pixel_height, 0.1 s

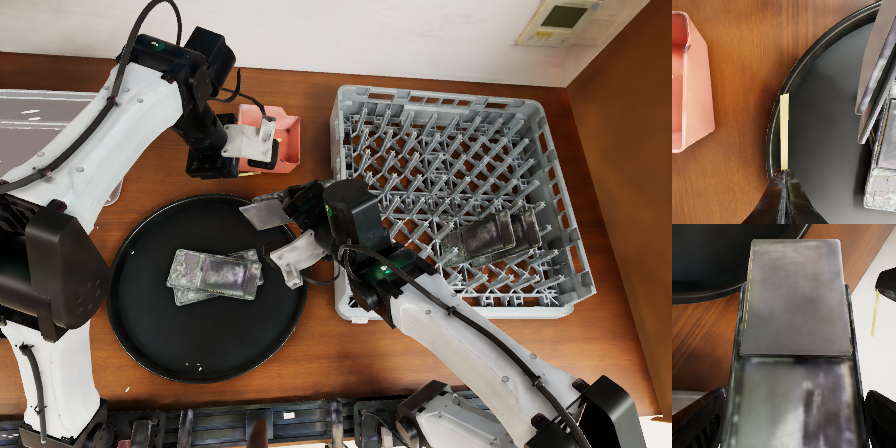R 33 602 285, -43 62 65, -56 -76 35, 73. L -87 608 347, 27 96 2, 0 2 -100, 1. Camera 760, 14 91 39, 99 -15 0

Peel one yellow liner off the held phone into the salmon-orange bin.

R302208157500500500481 L242155143497481478499
